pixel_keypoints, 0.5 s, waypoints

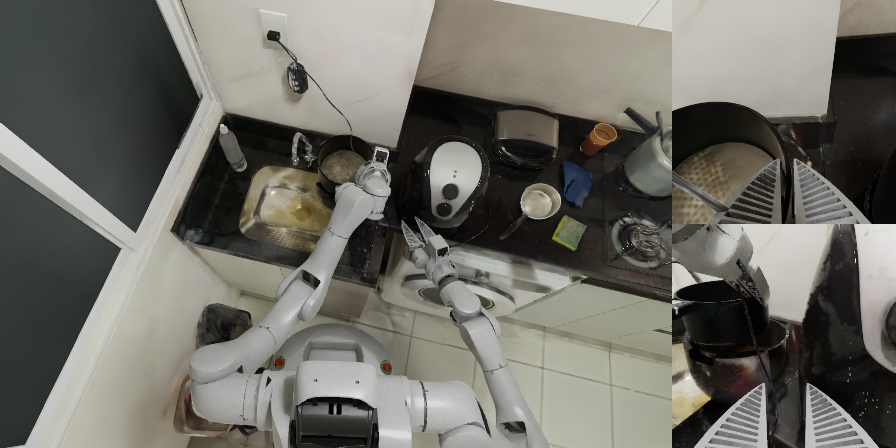R 235 -1 1241, -29 -66 69, 95 -28 14, 34. L 122 -195 1287, 8 -39 92, 97 23 2, 9. Camera 1289, 1 -40 -92

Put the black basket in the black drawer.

R591539500565504500583495501 L540421502543408502538406503
